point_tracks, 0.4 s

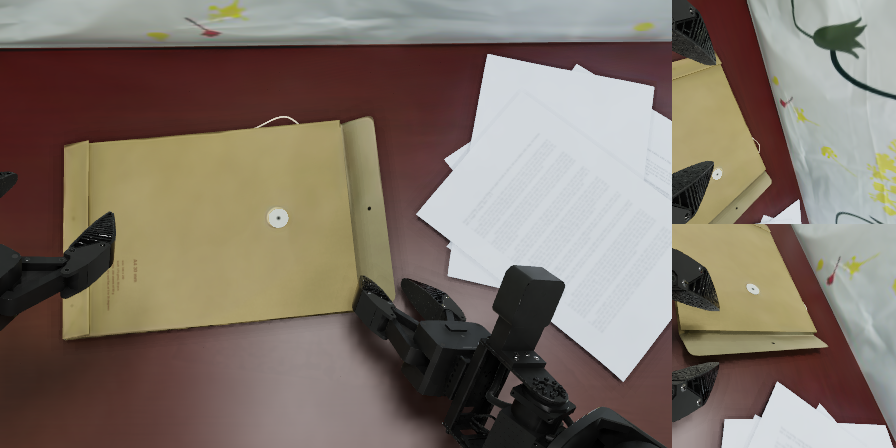R 54 66 869, -41 -46 79, 86 9 50, 52. L -240 -28 708, 31 -51 80, 92 36 -13, 92. Camera 890, 0 -31 -95
0: (441.6, 347.1, 0.774)
1: (357.3, 282.1, 0.850)
2: (411.8, 285.5, 0.887)
10: (-21.7, 266.4, 0.612)
11: (124.1, 214.9, 0.701)
12: (13.5, 170.3, 0.715)

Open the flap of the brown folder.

0: (432.6, 336.8, 0.789)
1: (366.0, 276.0, 0.876)
2: (389.0, 277.2, 0.891)
